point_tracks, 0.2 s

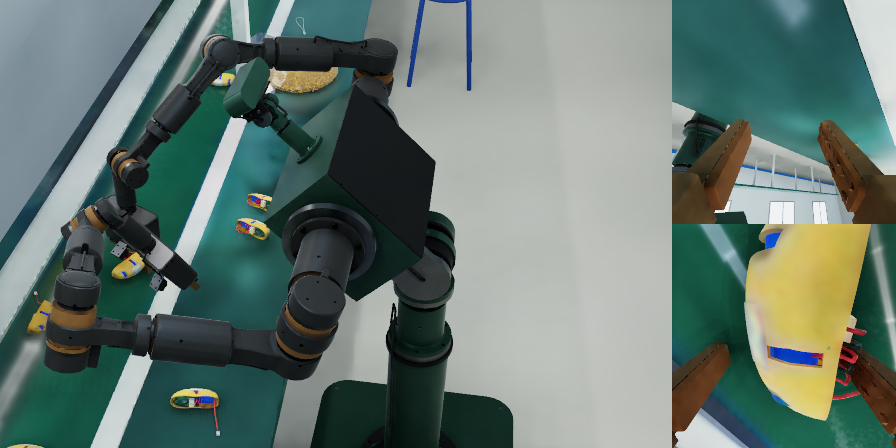R -448 87 2053, 0 80 60, -81 -35 47, 61. L -301 115 1853, 40 50 77, -65 -44 62, 36. Base. Camera 1331, 0 -79 -61
0: (130.1, 220.0, 1.981)
1: (150.3, 269.2, 2.034)
2: (125.0, 256.1, 2.072)
10: (155.9, 252.3, 1.761)
11: (180.8, 273.8, 1.871)
12: (196.0, 286.9, 1.836)
base: (0.000, 0.000, 0.000)

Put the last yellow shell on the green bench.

0: (130.2, 220.7, 1.981)
1: (150.3, 269.9, 2.035)
2: (125.1, 256.7, 2.072)
10: (156.1, 252.8, 1.761)
11: (181.0, 274.6, 1.870)
12: (195.4, 287.9, 1.836)
